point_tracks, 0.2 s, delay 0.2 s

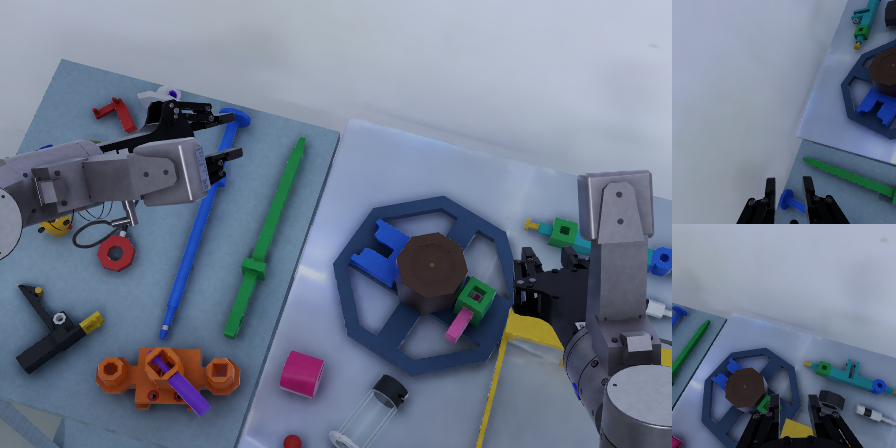R 181 31 907, -9 -42 90, 100 -3 9, 27. L -103 -80 982, 71 -26 65, 18 96 19, 25. Camera 1031, 0 -41 -91
0: (593.0, 333.3, 0.798)
1: (522.3, 261.6, 0.905)
2: (576.1, 259.6, 0.909)
10: (113.3, 166.8, 0.904)
11: (229.0, 161.1, 0.986)
12: (219.1, 113.0, 0.978)

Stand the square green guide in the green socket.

0: (616.3, 371.9, 0.805)
1: (556.0, 325.5, 0.923)
2: (610.1, 326.7, 0.923)
10: (118.1, 160.7, 0.898)
11: (220.2, 183.3, 0.992)
12: (231.9, 138.0, 0.979)
